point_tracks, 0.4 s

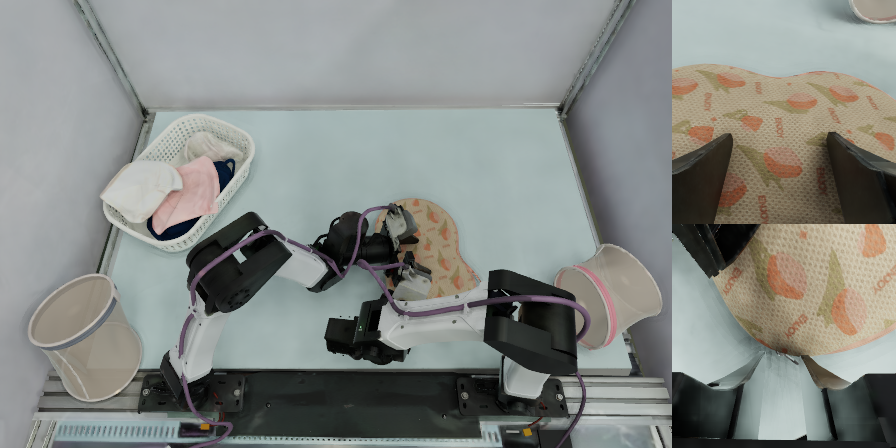R 127 206 957, 34 -16 93, 89 37 -26, 28. L 177 65 995, 97 -7 24, 21 78 -59, 77. Camera 963, -2 -51 -86
0: (383.6, 348.9, 0.846)
1: (387.1, 320.0, 0.963)
2: (408.9, 330.0, 0.951)
10: (365.7, 259.7, 0.965)
11: (426.9, 273.9, 0.966)
12: (412.6, 236.1, 1.023)

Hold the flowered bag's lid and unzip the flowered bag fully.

0: (382.8, 348.2, 0.848)
1: (386.1, 319.5, 0.966)
2: (407.8, 329.6, 0.953)
10: (362.1, 266.0, 0.977)
11: (421.2, 282.3, 0.984)
12: (406.8, 245.5, 1.044)
